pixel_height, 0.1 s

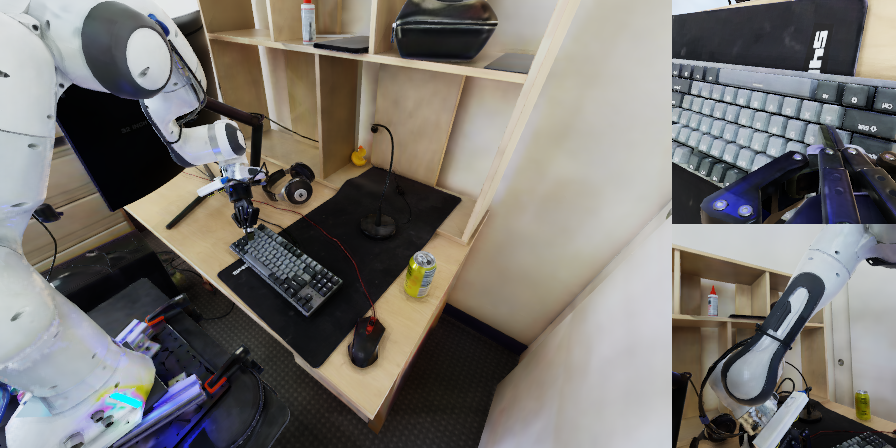R -267 577 611, 20 76 -61, -74 53 42, 0. Camera 628, 0 65 76, 100 1 0

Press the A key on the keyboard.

R250237051500500501501
